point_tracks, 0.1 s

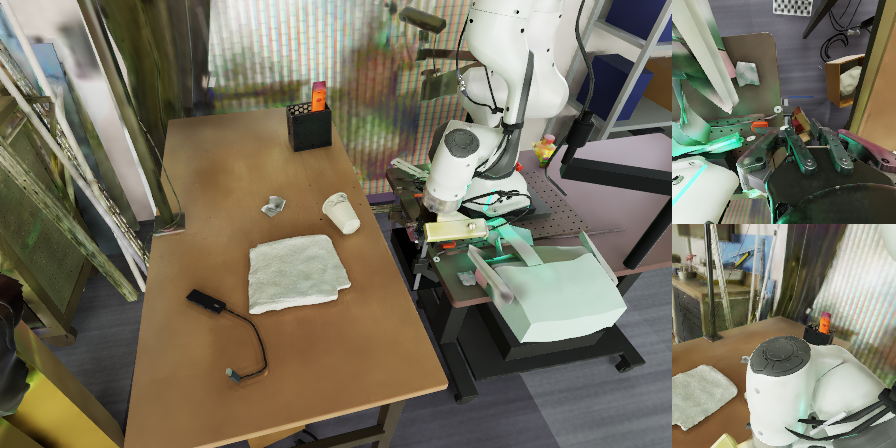R 234 51 1061, -3 62 78, -99 9 -11, 36. Camera 764, 0 -73 -69
0: (435.5, 213.9, 0.967)
1: (435.8, 242.5, 1.064)
2: (414.9, 244.5, 1.058)

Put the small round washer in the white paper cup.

0: (437.1, 219.0, 0.973)
1: (437.5, 246.5, 1.070)
2: (416.7, 248.2, 1.065)
